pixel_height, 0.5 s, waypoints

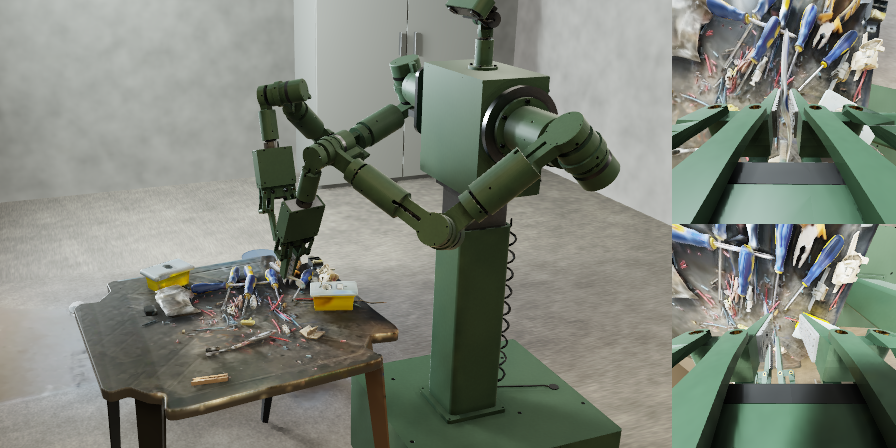R -131 695 1831, 13 95 -27, 92 -1 40, 33. L -116 752 1734, -21 91 35, 85 -1 53, 10. Camera 860, 0 34 94, 100 0 0

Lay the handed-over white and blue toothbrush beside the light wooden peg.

R283234165500500500501 L256315070498419497495
